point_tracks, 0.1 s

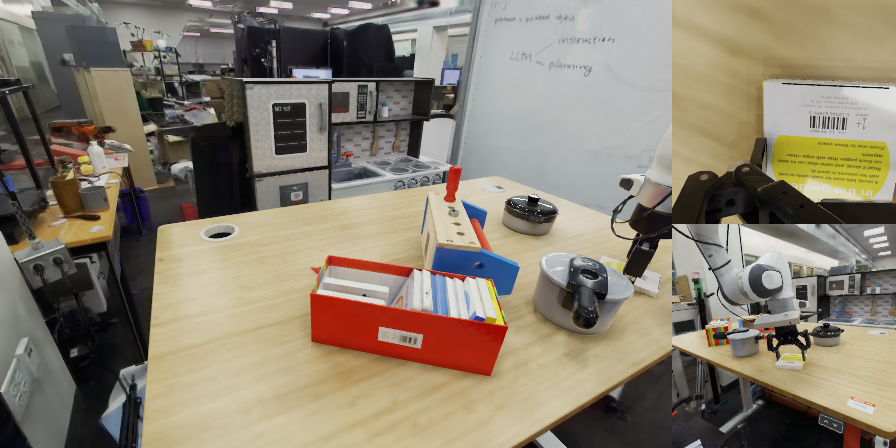R 612 108 677, 6 86 51, -71 40 -58, 89. Camera 392, 2 -89 -45
0: (654.0, 227.0, 0.616)
1: (633.0, 263.6, 0.709)
2: (623.6, 289.3, 0.646)

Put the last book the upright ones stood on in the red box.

0: (654.3, 228.8, 0.620)
1: (632.8, 265.5, 0.713)
2: (623.8, 290.6, 0.649)
